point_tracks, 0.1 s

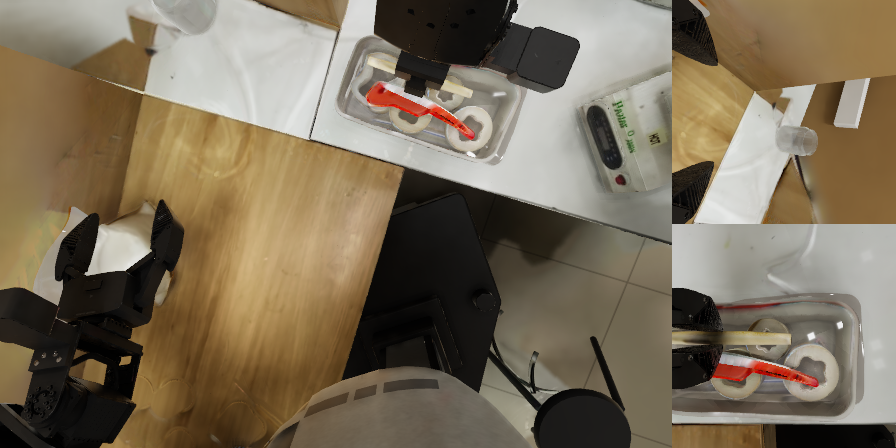R 120 -211 584, 12 -12 99, -33 93 15, 11. L -270 -28 539, -8 -85 52, 98 -18 -13, 92. Camera 700, -12 11 -99
0: (428.7, 50.3, 0.466)
1: (424.0, 64.8, 0.582)
2: (416.2, 86.4, 0.587)
10: (111.7, 287.9, 0.476)
11: (169.8, 195.1, 0.532)
12: (92.2, 210.8, 0.547)

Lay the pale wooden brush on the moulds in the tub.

0: (429.2, 52.4, 0.472)
1: (423.2, 70.3, 0.589)
2: (418.2, 84.0, 0.592)
